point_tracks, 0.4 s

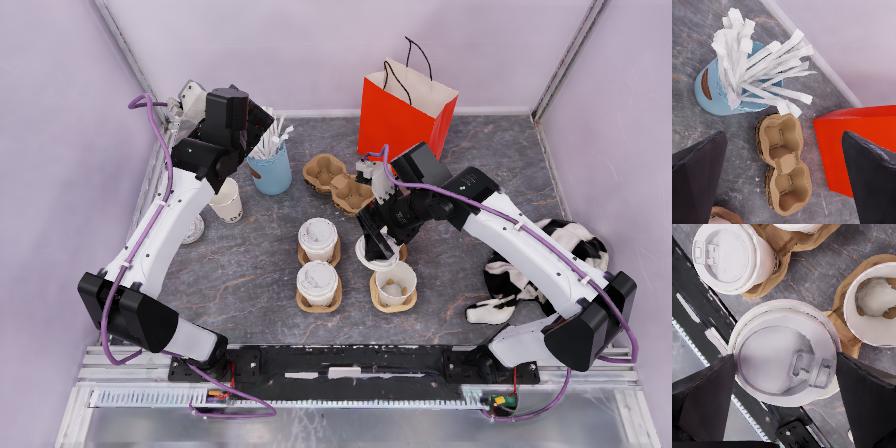R 86 37 815, -57 28 77, 60 -50 62, 77. L -183 -193 852, -16 -50 85, 66 -69 -28, 85. Camera 953, -3 -49 -87
0: (423.6, 225.9, 0.722)
1: (365.8, 255.8, 0.784)
2: (391.9, 229.9, 0.845)
10: (246.5, 150.9, 0.749)
11: (263.7, 111.6, 0.837)
12: (233.1, 149.9, 0.866)

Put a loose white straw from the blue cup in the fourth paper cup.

0: (438.0, 257.3, 0.709)
1: (389.2, 281.0, 0.801)
2: (416.6, 248.5, 0.837)
10: (262.3, 128.9, 0.786)
11: (259.2, 102.7, 0.887)
12: (231.3, 142.6, 0.886)
